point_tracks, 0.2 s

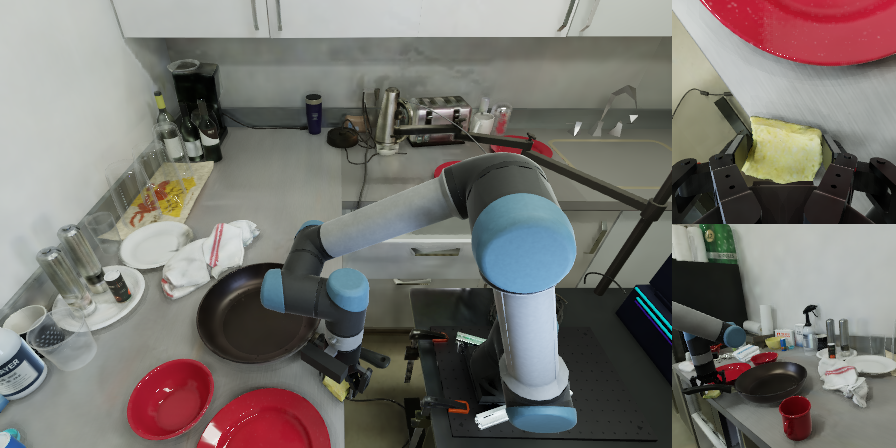R 5 349 815, -6 83 55, -83 -35 44, 64. Camera 801, 0 -78 -62
0: (342.2, 347.4, 0.749)
1: (354.7, 393.3, 0.797)
2: (323.0, 372.7, 0.834)

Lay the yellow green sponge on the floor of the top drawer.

0: (340.6, 338.9, 0.717)
1: (345.5, 382.0, 0.774)
2: (328.3, 371.0, 0.793)
